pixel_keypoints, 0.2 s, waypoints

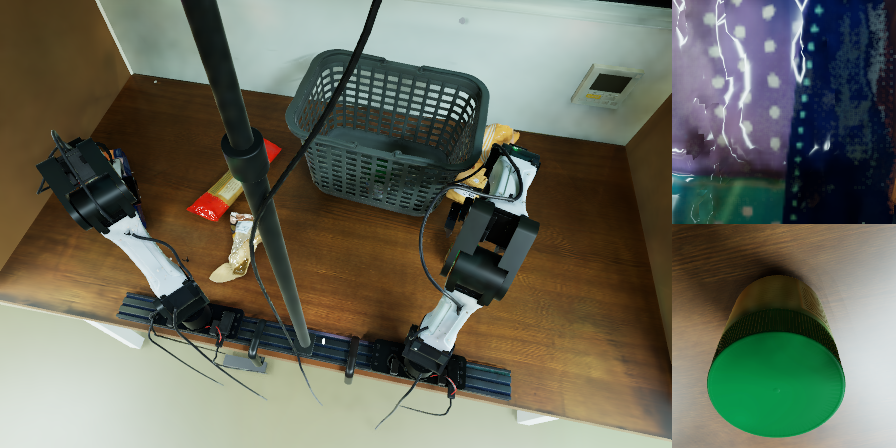R 310 40 947, -4 57 82, 92 35 -20, 106. L -564 -47 1106, -15 28 95, 91 -34 25, 70. Camera 963, 0 -50 -86

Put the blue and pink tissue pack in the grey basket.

R653479500607511501663542499 L268440477295460475275470484
